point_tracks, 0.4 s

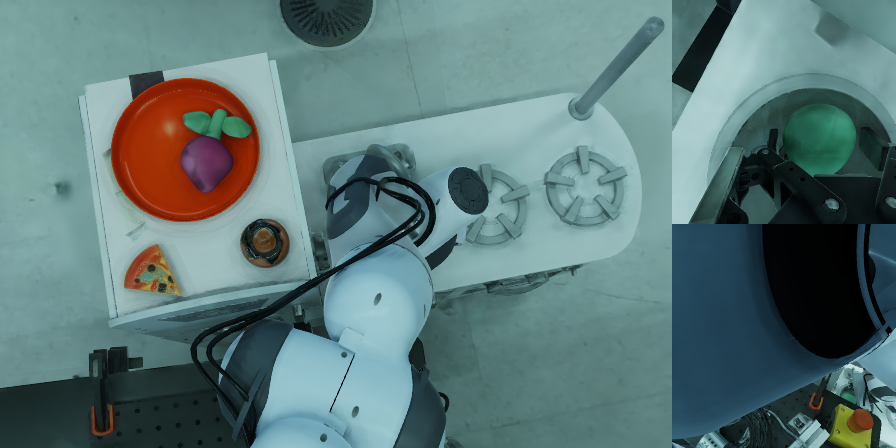R 53 30 1381, -38 22 90, -60 -80 -5, 79. Camera 967, 0 -18 -98
0: (397.5, 226.2, 1.273)
1: (383.8, 264.5, 1.384)
2: (349.3, 218.7, 1.379)

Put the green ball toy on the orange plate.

0: (398.3, 226.9, 1.273)
1: (384.7, 265.5, 1.383)
2: (350.2, 219.7, 1.378)
